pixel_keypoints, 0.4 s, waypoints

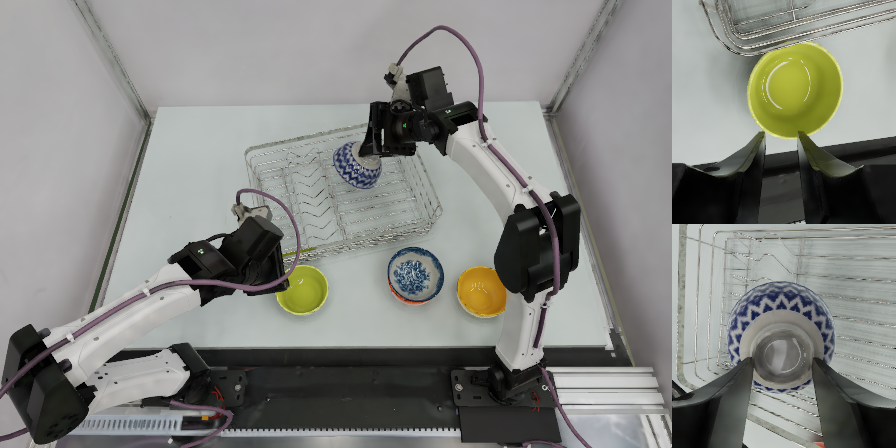R 78 -154 942, -56 -7 83, 83 -8 55, 48. L -115 114 889, 24 2 97, 96 -17 -24, 26. Camera 945, -3 -51 -86

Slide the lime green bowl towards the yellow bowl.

R568377530539396559549393526 L414602503448587507424593504
